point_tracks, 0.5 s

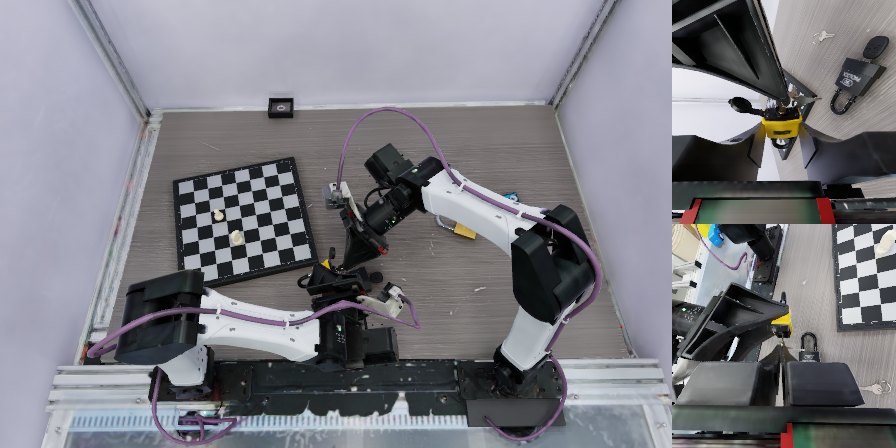R 21 72 869, -76 60 25, -20 -58 79, 3. L -20 102 874, 4 -68 74, 35 70 62, 45. Camera 953, -3 -49 -87
0: (396.3, 224.0, 0.839)
1: (348.4, 265.6, 0.860)
2: (345.7, 257.8, 0.878)
10: (322.0, 329.3, 0.786)
11: (331.7, 287.0, 0.894)
12: (319.4, 266.0, 0.854)

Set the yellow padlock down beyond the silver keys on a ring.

0: (393.9, 226.3, 0.836)
1: (347.8, 271.3, 0.856)
2: (342.4, 255.9, 0.886)
10: (320.8, 329.6, 0.788)
11: (326.2, 280.9, 0.884)
12: (322.5, 274.4, 0.871)
